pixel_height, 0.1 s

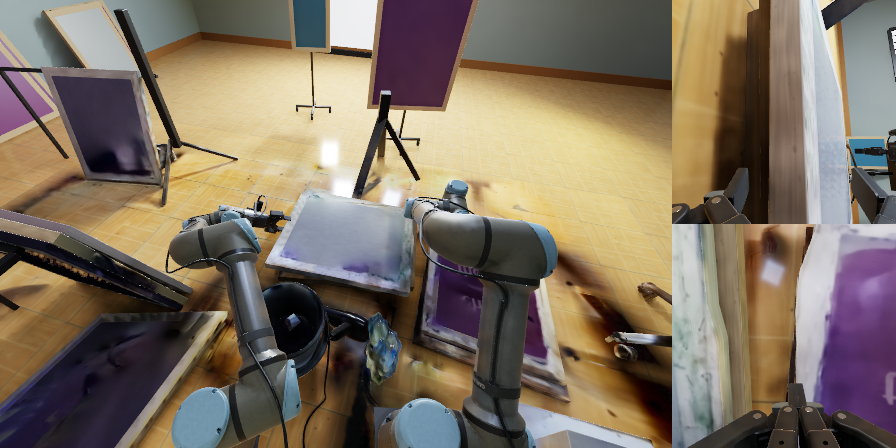R 452 955 818, 0 100 1, 97 0 -23, 0. L -209 1008 968, 92 35 15, 37 -93 -9, 87. Camera 1099, 1 72 70, 100 -2 0

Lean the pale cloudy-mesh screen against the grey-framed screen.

R434243144500500500501 L291225089500500500501
